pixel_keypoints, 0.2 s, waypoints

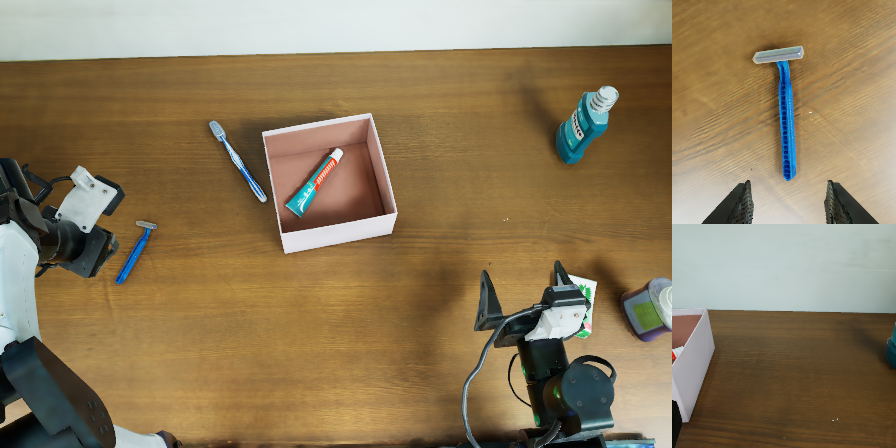R 253 69 762, -10 -89 44, 99 -9 5, 98. L -349 30 838, 13 7 99, 90 40 -15, 32. Camera 907, 1 -37 -93

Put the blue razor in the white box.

R706705500 L230537528295555522264533525
